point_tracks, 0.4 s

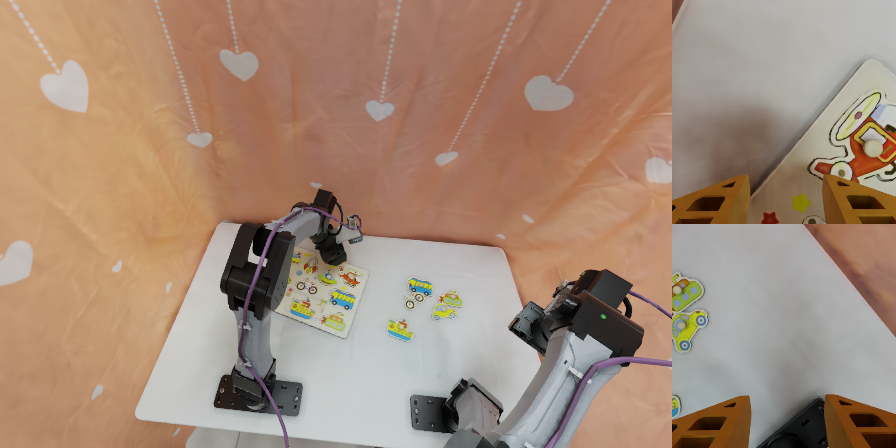R 400 229 603, 23 40 89, 70 56 -43, 33. L 9 91 900, 39 47 79, 34 72 -60, 33. Camera 811, 3 -63 -78
0: (557.0, 331.6, 0.497)
1: (518.5, 326.4, 0.615)
2: (544.4, 345.4, 0.592)
10: (322.0, 236.6, 0.806)
11: (342.0, 260.7, 0.884)
12: (336.1, 247.1, 0.916)

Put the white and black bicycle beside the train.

0: (557.0, 331.6, 0.497)
1: (518.5, 326.3, 0.615)
2: (544.5, 345.5, 0.592)
10: (382.9, 261.2, 0.771)
11: (396.8, 284.6, 0.850)
12: (388.9, 269.2, 0.882)
